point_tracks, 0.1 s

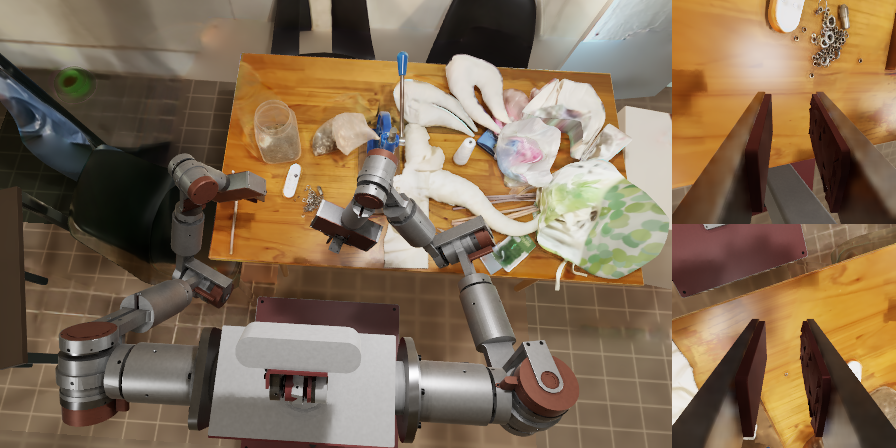R -6 43 1116, -24 32 92, -91 -41 -10, 16. L -222 -74 1229, 40 17 90, 92 -11 -38, 18. Camera 1312, 0 -32 -95
0: (346.1, 225.9, 1.006)
1: (340.2, 243.4, 1.118)
2: (327.3, 237.7, 1.114)
10: (231.7, 187.3, 1.121)
11: (263.4, 197.0, 1.222)
12: (252.1, 198.8, 1.236)

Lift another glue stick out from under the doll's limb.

0: (379.3, 206.4, 1.095)
1: (370.7, 225.7, 1.206)
2: (361.4, 216.7, 1.208)
10: (231.7, 187.3, 1.121)
11: (263.2, 197.0, 1.222)
12: (252.3, 198.8, 1.236)
